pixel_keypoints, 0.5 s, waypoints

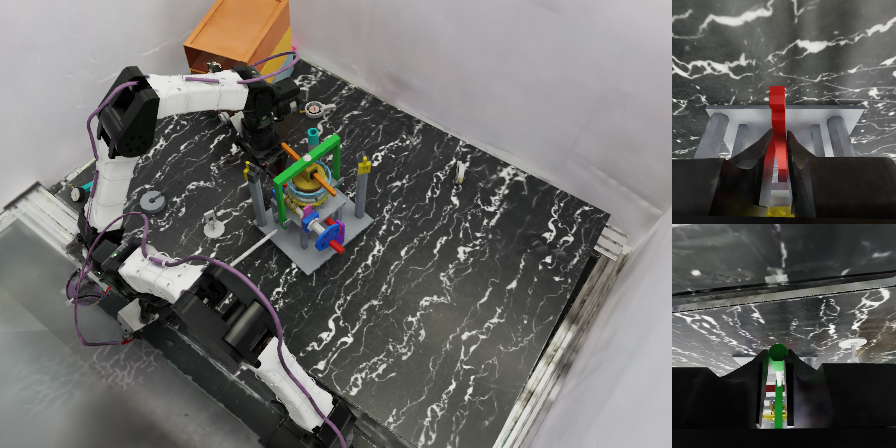R -275 133 1140, 19 33 92, -69 -62 37, 16. L -138 -112 1285, -1 52 86, 71 -60 37, 10. Camera 1105, 1 -53 -85

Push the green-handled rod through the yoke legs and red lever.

R341573503371600505365591500 L435376500442423499437430502
